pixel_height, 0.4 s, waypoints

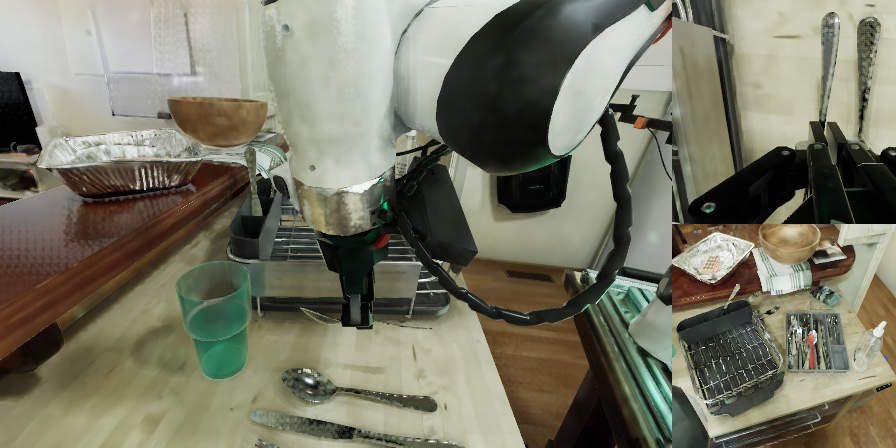R 47 271 319, 19 95 23, -8 25 -96, 5. Camera 374, 2 42 91, 100 -4 0

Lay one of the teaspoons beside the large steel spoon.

R365350034504502503495
